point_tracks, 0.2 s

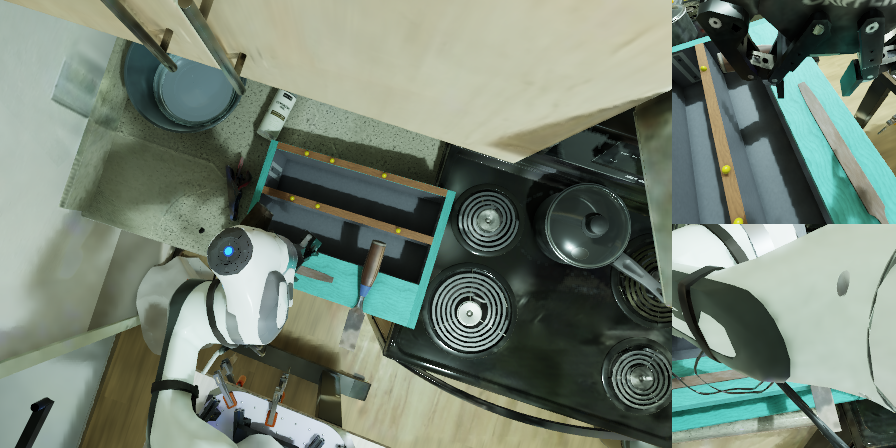R -68 88 958, 24 15 96, -63 78 4, 66. Camera 1172, 0 -5 -100
0: (284.4, 261.2, 0.842)
1: (316.6, 249.5, 0.956)
2: (291.6, 280.4, 0.959)

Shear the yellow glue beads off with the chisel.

0: (299.1, 261.4, 0.829)
1: (331.4, 254.1, 0.941)
2: (299.0, 277.8, 0.947)
